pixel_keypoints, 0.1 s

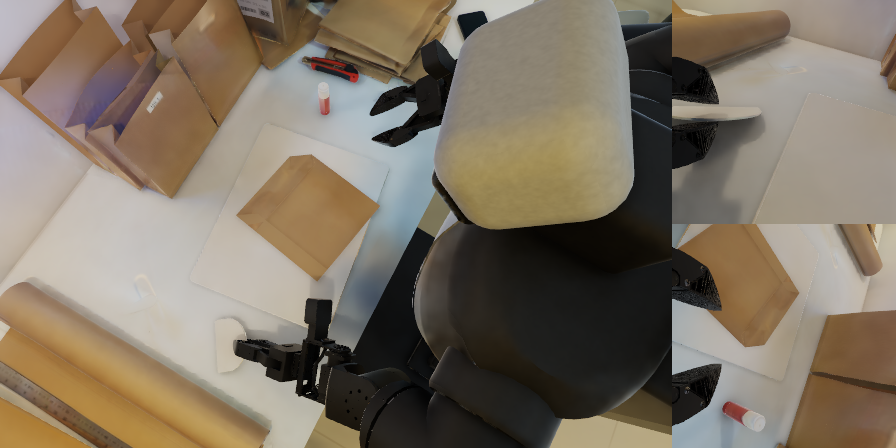R 80 -204 874, -77 21 60, -4 -96 28, 55. L -198 250 876, -79 -8 60, 59 16 79, 16. Camera 949, 0 -28 -96

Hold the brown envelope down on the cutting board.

R589321500539381499537329501 L446701498412677501396679493
